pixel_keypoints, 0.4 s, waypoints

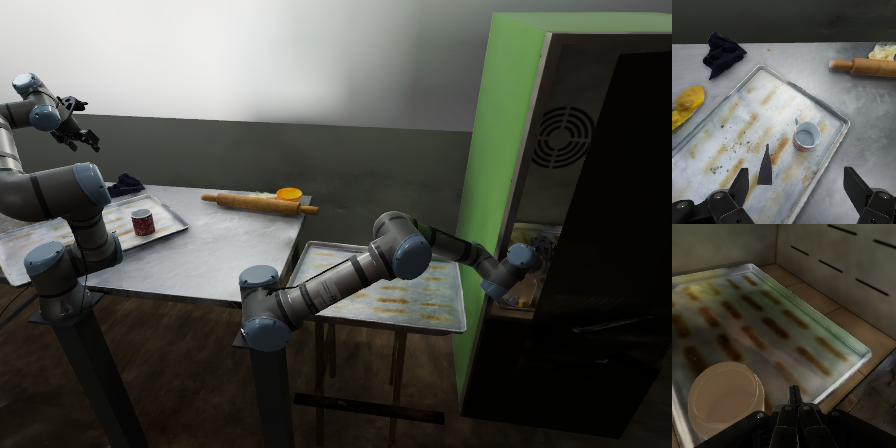R 749 179 1431, 63 28 73, 67 28 -69, 0. L -919 -273 1483, 7 50 86, 99 7 -12, 88. Camera 965, 0 -86 -52

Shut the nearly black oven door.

R692558436702569435708573434 L233356500268391500239389500
